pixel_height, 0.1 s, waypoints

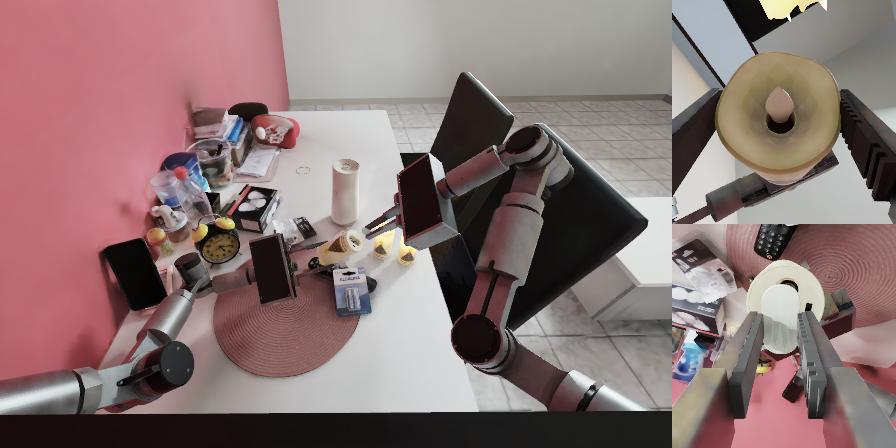R 71 444 424, -63 75 17, -4 19 -98, 17. L -29 556 449, 97 -14 22, -26 -46 85, 52. Base. Camera 674, -1 71 71, 100 1 0

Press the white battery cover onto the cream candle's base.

R364234218493509504496 L327255119500500501459 B500500501
